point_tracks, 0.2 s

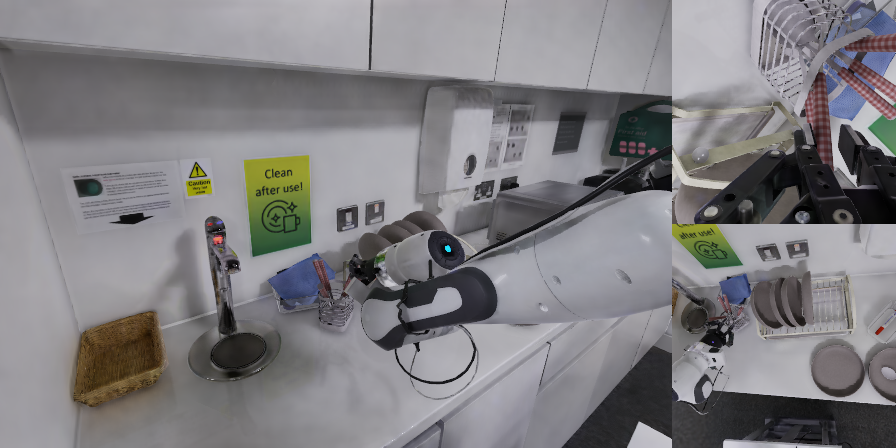R 58 142 824, -35 30 89, -79 -61 -11, 26. Camera 555, 0 -94 -33
0: (381.5, 272.0, 0.717)
1: (366.0, 285.3, 0.826)
2: (351.9, 274.6, 0.821)

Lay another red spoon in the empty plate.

0: (380.7, 271.1, 0.722)
1: (361.4, 281.8, 0.829)
2: (355.3, 277.2, 0.827)
